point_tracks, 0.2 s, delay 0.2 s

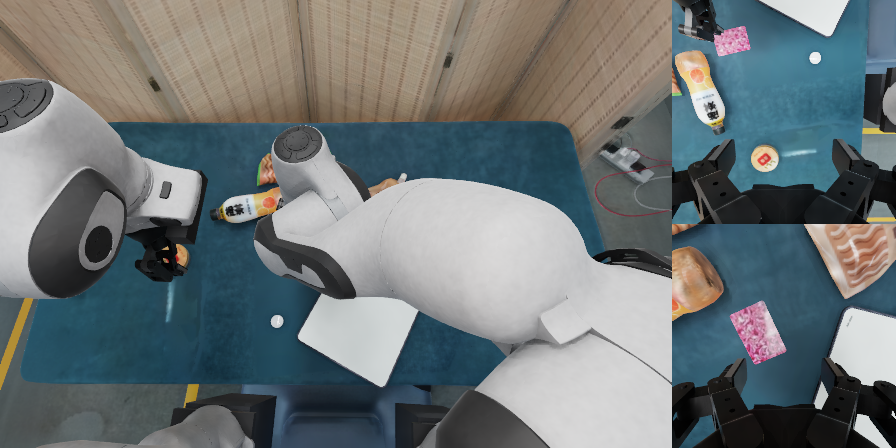R -51 7 807, 1 36 93, 97 23 -10, 66. L -242 30 584, 4 38 93, -5 93 -37, 85. Camera 867, -1 -37 -93
0: (309.1, 204.9, 0.695)
1: (294.7, 222.6, 0.811)
2: (331.9, 231.5, 0.803)
10: (146.8, 212.5, 0.473)
11: (179.0, 274.6, 0.564)
12: (192.5, 213.0, 0.604)

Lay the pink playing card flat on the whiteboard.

0: (297.7, 210.0, 0.762)
1: (285.3, 230.1, 0.874)
2: (320.9, 230.6, 0.873)
